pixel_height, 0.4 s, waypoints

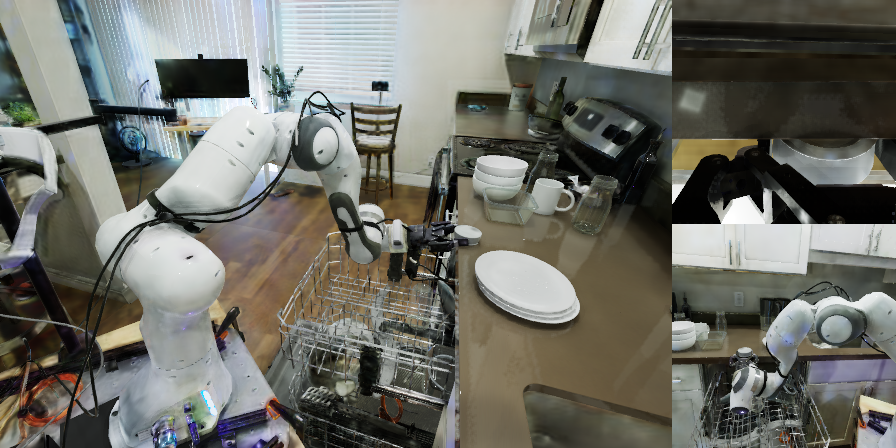R 379 467 798, 92 -25 -30, 31 1 95, 72. Camera 484, 1 48 88, 100 -2 0

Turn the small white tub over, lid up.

R464218067481505506460
